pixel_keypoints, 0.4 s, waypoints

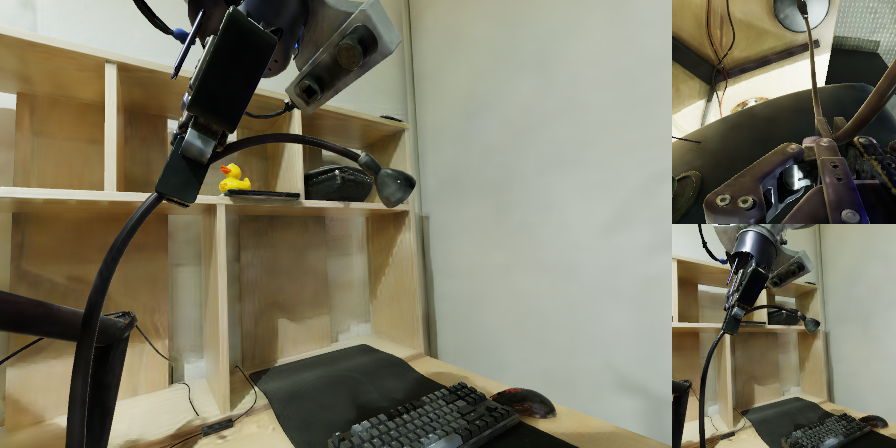R -96 -26 185, -23 93 -28, 58 -10 -81, 9. Camera 370, -5 -100 7

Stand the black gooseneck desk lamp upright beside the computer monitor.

R429272605369472597375466646
